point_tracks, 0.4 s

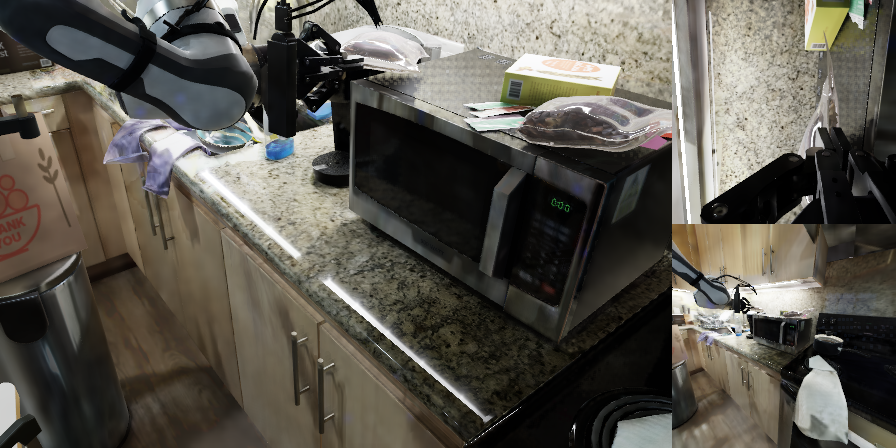R 27 -242 834, 86 -23 46, -3 87 50, 6. Camera 605, 0 -84 -54
0: (282.1, 71.1, 0.779)
1: (354.6, 53.8, 0.828)
2: (353.8, 71.2, 0.841)

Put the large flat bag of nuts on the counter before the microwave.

0: (278.0, 54.0, 0.761)
1: (353.5, 35.8, 0.805)
2: (353.3, 49.9, 0.816)
